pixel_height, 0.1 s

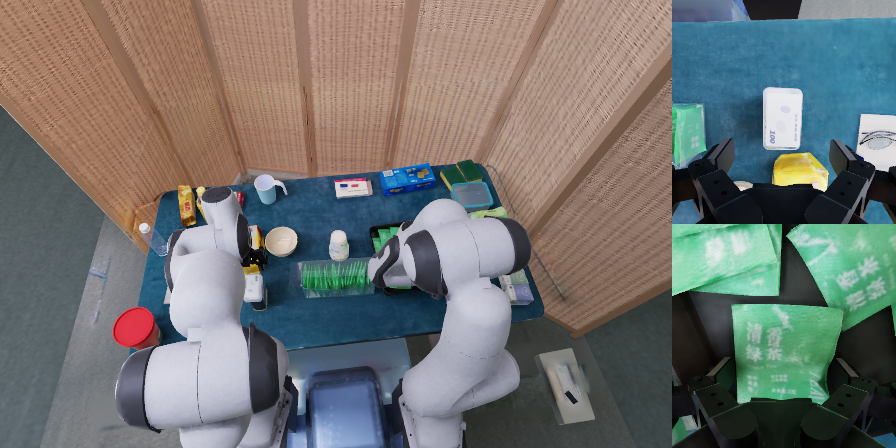R 201 1202 543, 0 100 0, 99 0 -16, 85. L -291 1003 482, 0 99 -12, -100 -1 -8, 85. Camera 1215, -2 84 54, 100 2 0

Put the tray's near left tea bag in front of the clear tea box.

R399278013500500500460 L246270212500500500500
